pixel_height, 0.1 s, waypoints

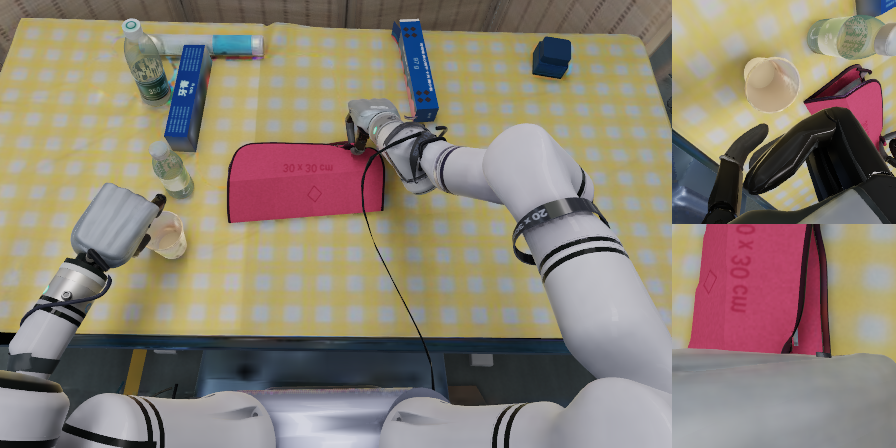R 62 813 516, -41 88 -23, -16 17 97, 8, tips -10 105 107, -25 116 131, -30 87 92, -42 91 72, -59 88 68. L -265 710 302, 24 92 31, 41 -38 83, 29, tips 5 94 117, 25 119 137, 32 81 94, 39 80 74, 53 87 60. Camera 855, 3 92 40, 100 -4 0

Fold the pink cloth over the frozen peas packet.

R353149042500500500492t500500500i500500500 L151226144500500500501
